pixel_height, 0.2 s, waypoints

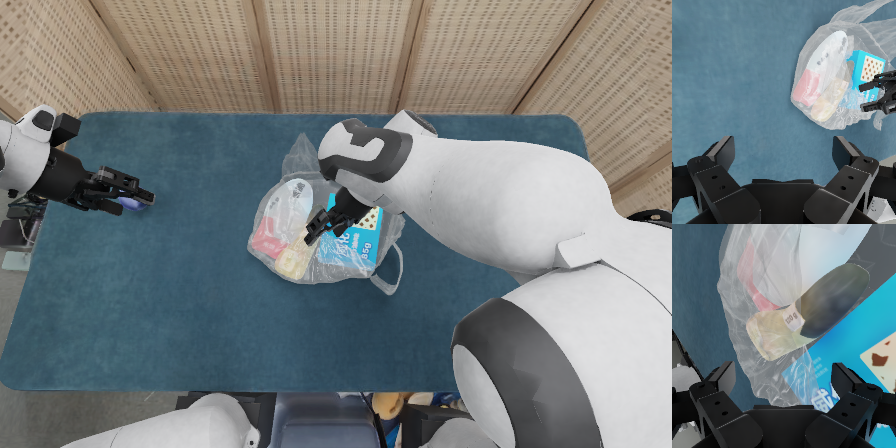R -20 779 272, -51 79 -35, 66 62 43, 85. L -353 614 274, 50 86 1, 86 -50 1, 85. Camera 861, 1 93 36, 100 -1 0

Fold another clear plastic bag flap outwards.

R321238086500500501501 L134205247
